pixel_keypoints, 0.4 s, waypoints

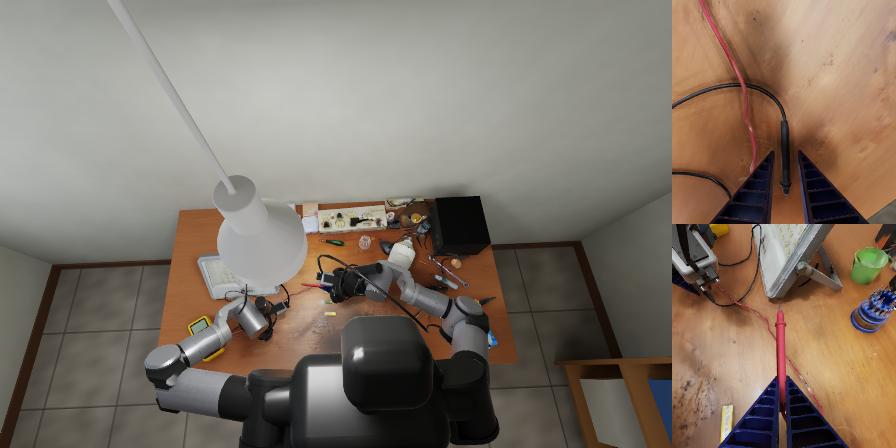R -53 231 1239, -73 19 66, 11 -91 39, 8. L -272 396 1271, 2 40 92, 57 75 -34, 25. Camera 1336, -2 -40 -92

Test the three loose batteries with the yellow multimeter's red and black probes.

R510589500485596502486589498 L422649504432660505427649502
